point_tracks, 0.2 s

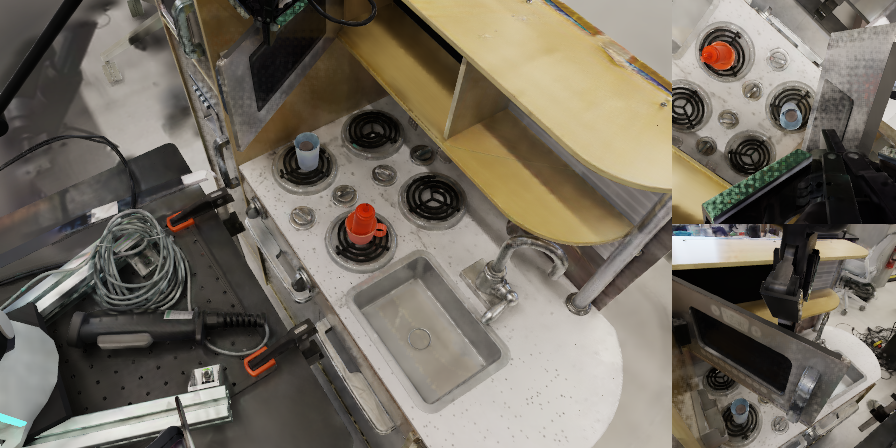R -90 -251 730, -4 56 83, -96 -25 12, 0. Camera 883, 0 -53 -85
0: (262.6, -52.3, 0.630)
1: (275.8, 37.2, 0.728)
2: (261.6, 34.1, 0.731)

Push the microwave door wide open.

0: (248.4, -57.0, 0.637)
1: (267.0, 32.6, 0.734)
2: (252.4, 30.9, 0.736)
